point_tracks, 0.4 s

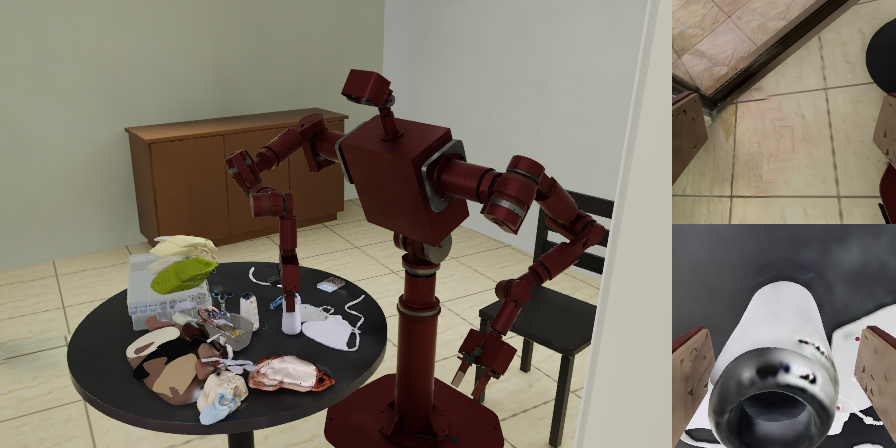R -126 211 1632, -1 94 35, -15 -34 93, 58. L 328 410 1513, -53 84 -16, -42 -9 91, 74. Base. Camera 850, 0 -94 -34
0: (288.7, 261.3, 1.591)
1: (290.6, 308.7, 1.596)
2: (288.3, 295.3, 1.668)
10: (489.6, 345.6, 1.532)
11: (455.3, 380.9, 1.555)
12: (478.2, 393.5, 1.470)
base: (0.000, 0.000, 0.000)

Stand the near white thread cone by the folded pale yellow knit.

0: (288.8, 262.0, 1.592)
1: (290.2, 306.4, 1.612)
2: (288.9, 298.8, 1.654)
10: (489.7, 345.6, 1.532)
11: (455.4, 380.9, 1.555)
12: (478.3, 393.5, 1.470)
base: (0.000, 0.000, -0.001)
